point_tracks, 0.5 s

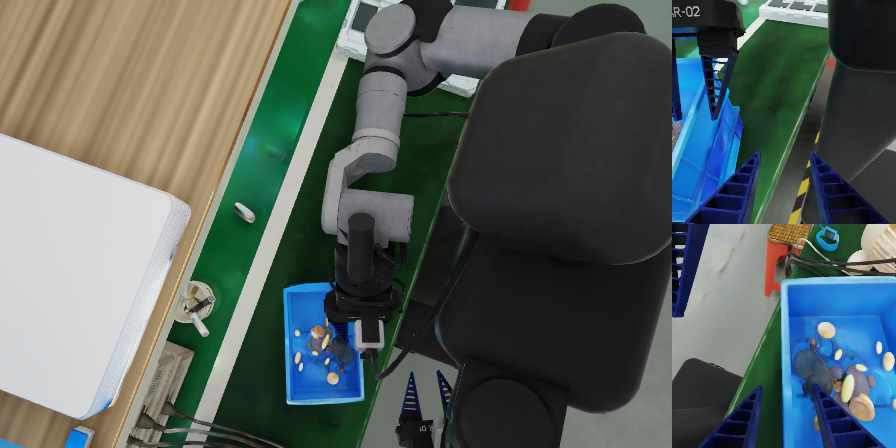R 41 199 878, 1 79 61, -100 4 -3, 42. L 151 257 849, -7 -80 60, 100 -5 6, 44. Camera 1077, 0 -13 -99
0: (360.4, 288.9, 0.805)
1: (377.3, 337.4, 0.879)
2: (341.4, 339.1, 0.877)
10: (439.9, 452.9, 0.777)
11: (444.7, 375.4, 0.851)
12: (407.1, 377.9, 0.847)

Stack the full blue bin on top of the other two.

0: (371.1, 264.0, 0.754)
1: (396.5, 317.4, 0.829)
2: (340.4, 319.9, 0.825)
10: (439.8, 453.0, 0.777)
11: (444.6, 375.6, 0.851)
12: (407.0, 378.0, 0.847)
